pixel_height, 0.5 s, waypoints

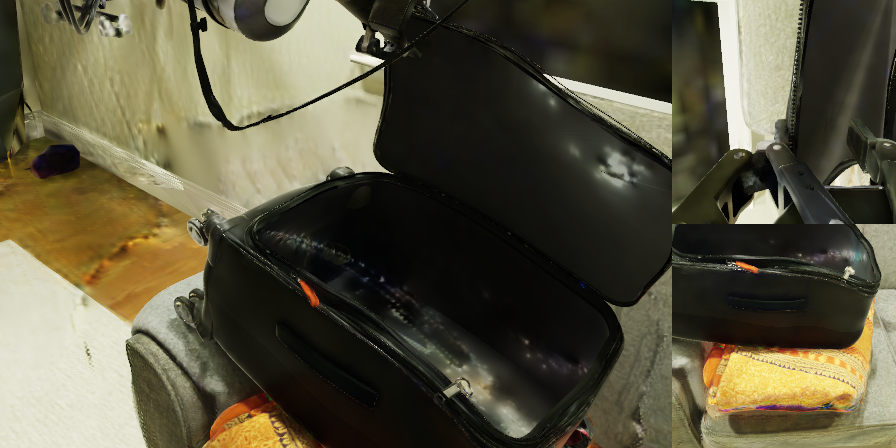R 112 249 991, 57 59 57, -41 81 -42, 48. Camera 907, 0 48 88, 100 0 0

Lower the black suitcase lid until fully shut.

R383061633500500500499
